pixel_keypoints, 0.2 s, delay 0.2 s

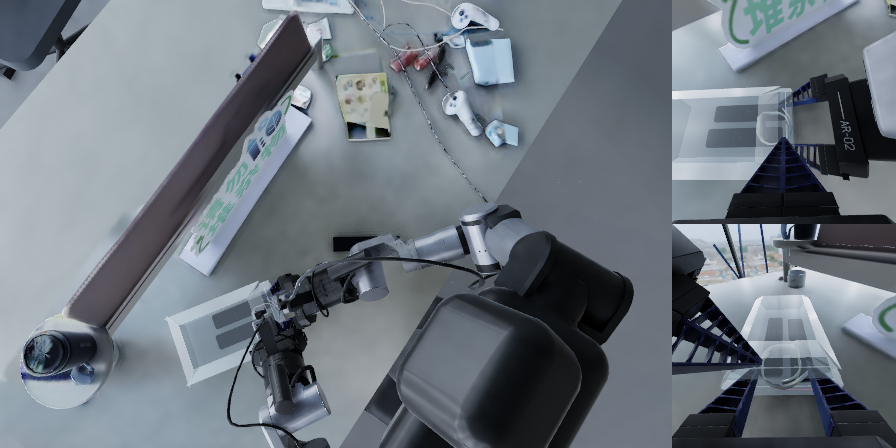R -161 214 1185, -85 42 33, -38 -91 17, 68. L -143 233 1146, -24 -45 86, 93 -37 7, 2. Camera 1249, 0 -19 -98

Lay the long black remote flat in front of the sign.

R492593497456644498444597497 L447700500443646500436649500
